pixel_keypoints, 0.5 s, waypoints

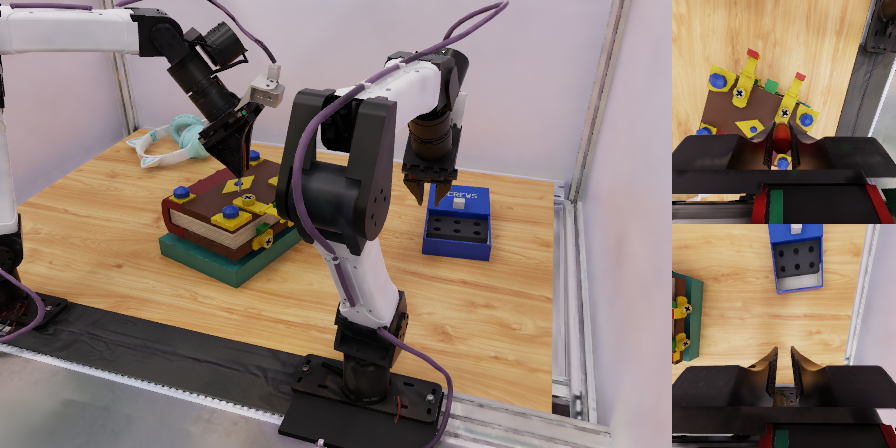R 147 -45 920, 18 41 89, 95 15 -27, 20. L -156 -98 988, 58 74 33, -19 52 -83, 21. Camera 623, 0 -86 -52

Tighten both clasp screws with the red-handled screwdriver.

R589398500579454501608460499 L358333465413409500412402483
